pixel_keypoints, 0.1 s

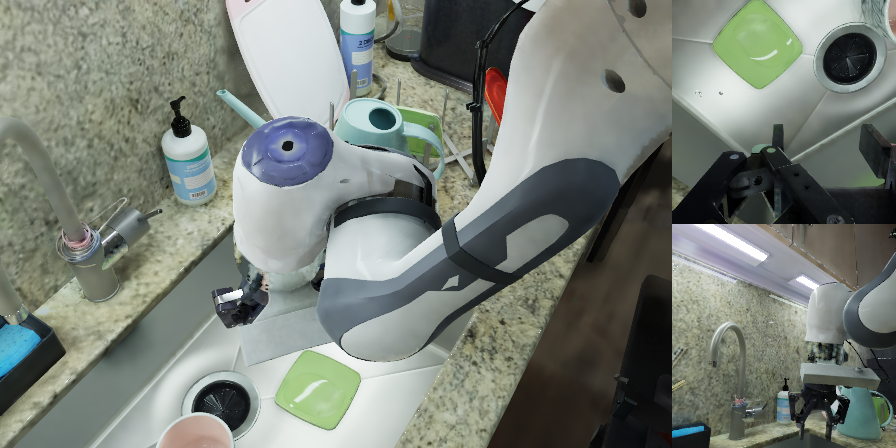R -77 116 761, -12 51 85, -94 21 -26, 58. Camera 871, 0 -67 -74

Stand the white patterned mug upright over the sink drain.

R418634505445674506388702505
